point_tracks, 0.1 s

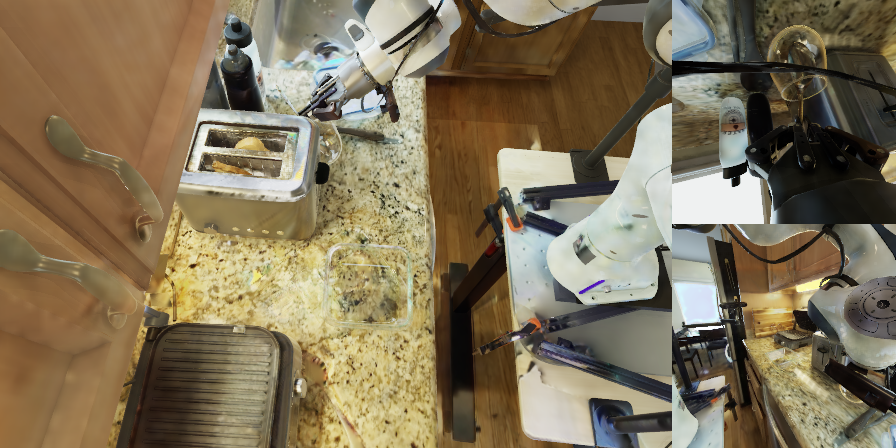R -65 -226 901, -78 44 44, 9 78 -62, 10. Camera 828, 0 -46 -89
0: (350.2, 82.5, 0.848)
1: (304.4, 111.8, 0.910)
2: (305.1, 120.9, 0.891)

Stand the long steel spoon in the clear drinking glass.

0: (346.3, 82.8, 0.858)
1: (301.5, 113.2, 0.918)
2: (301.8, 119.1, 0.905)
